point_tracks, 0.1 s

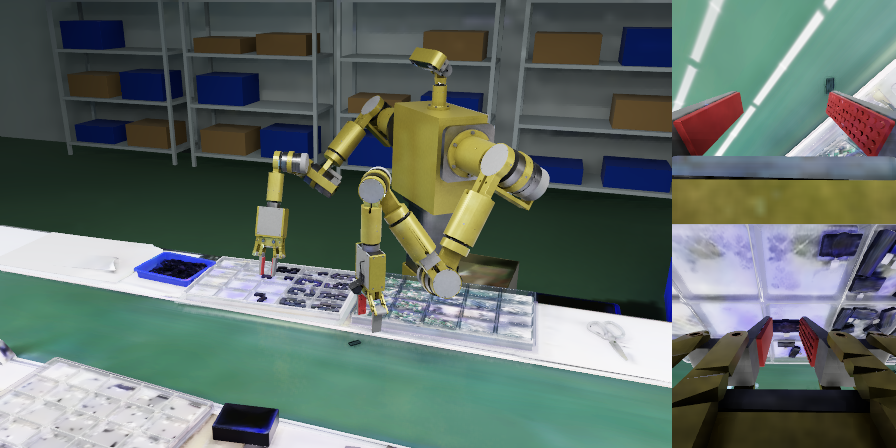R -215 147 1934, -9 100 2, 96 10 -25, 30. L 82 246 1534, 0 94 35, -34 -33 88, 83. Camera 870, 0 -94 -34
0: (271.1, 232.9, 1.931)
1: (260.1, 270.0, 1.940)
2: (275.1, 271.8, 1.927)
10: (369.9, 279.1, 1.492)
11: (361.0, 313.2, 1.580)
12: (377.1, 332.8, 1.489)

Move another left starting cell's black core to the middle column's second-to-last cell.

0: (271.9, 234.9, 1.931)
1: (261.2, 272.0, 1.939)
2: (275.6, 273.8, 1.927)
10: (369.9, 279.1, 1.492)
11: (361.1, 313.2, 1.580)
12: (377.2, 332.7, 1.489)
